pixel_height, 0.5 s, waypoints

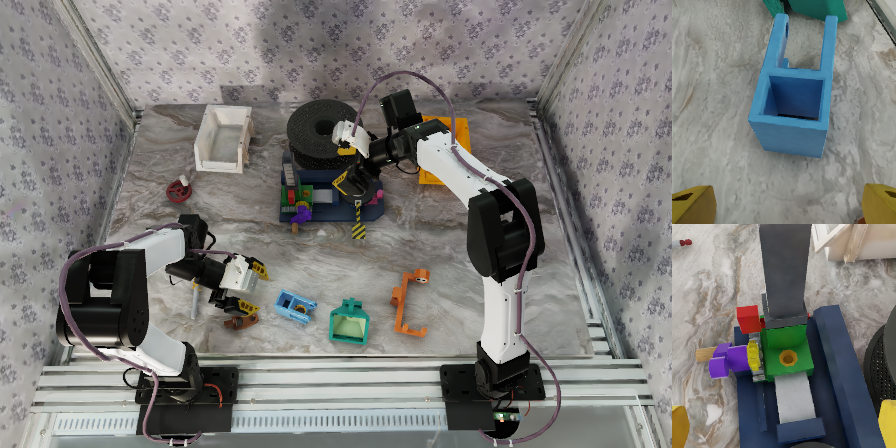R -1 782 587, -80 59 12, 14 -1 99, 80. L -177 889 340, 79 60 -13, -21 7 -97, 59. Camera 947, -1 87 49, 100 1 0

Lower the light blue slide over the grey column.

R341167165500500500500 L265293050497515514501
